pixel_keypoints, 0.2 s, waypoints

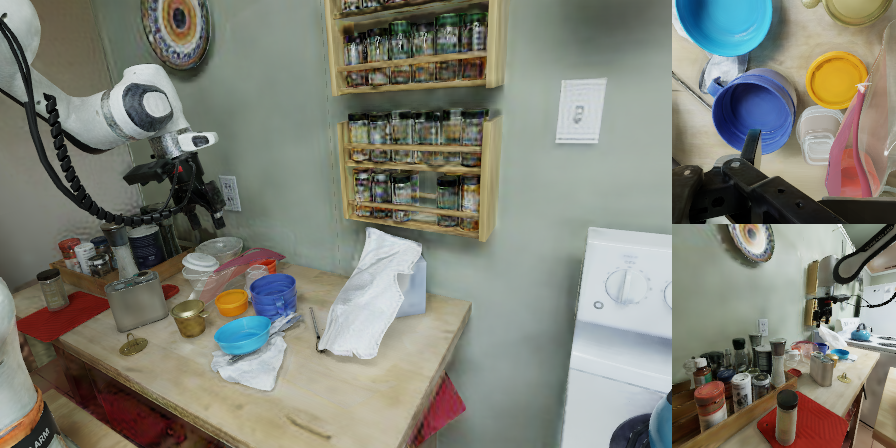R -280 12 888, 27 91 32, -77 1 63, 88. Camera 524, -8 -93 -35

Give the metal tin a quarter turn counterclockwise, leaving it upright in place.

R343433501377510500352508503
